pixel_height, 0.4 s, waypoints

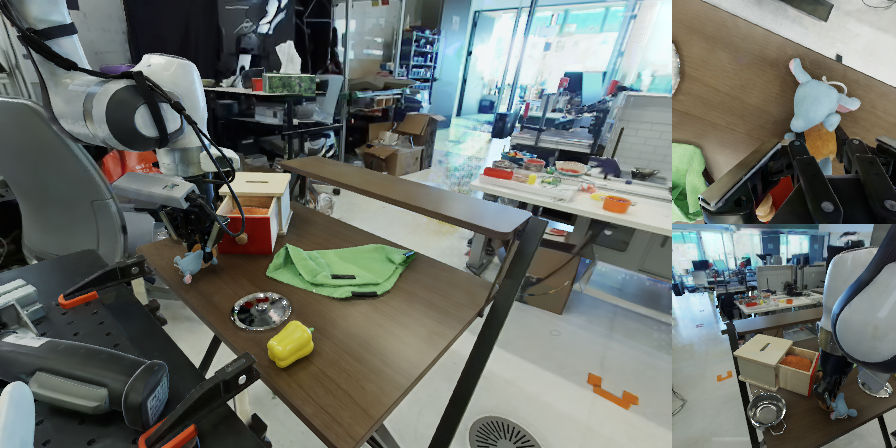R -254 338 583, 0 100 1, -94 0 34, 30. Camera 372, 1 41 91, 100 -3 0

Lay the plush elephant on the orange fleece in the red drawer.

R189212136499464501470
